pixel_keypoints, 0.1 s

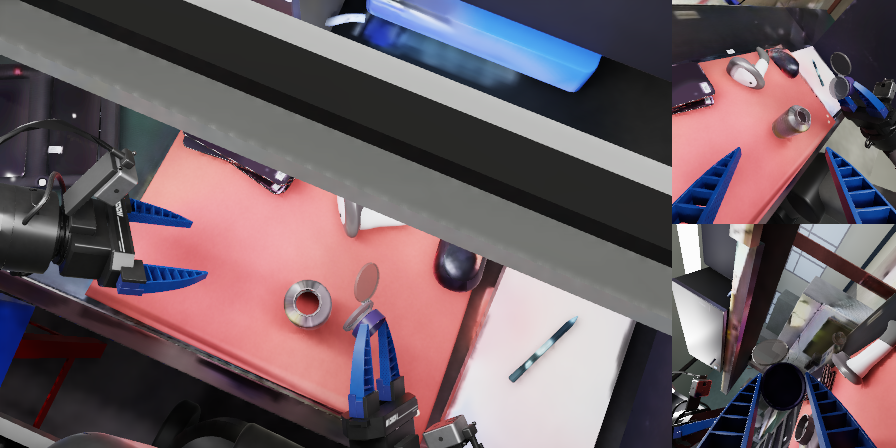R 42 128 820, -8 -100 0, 48 -4 88, 43. L -175 31 814, 83 14 54, 33 65 -69, 85. Camera 1045, 0 -22 -97

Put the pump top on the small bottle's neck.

R531811495524673487527663444 L294517498398606480390529488
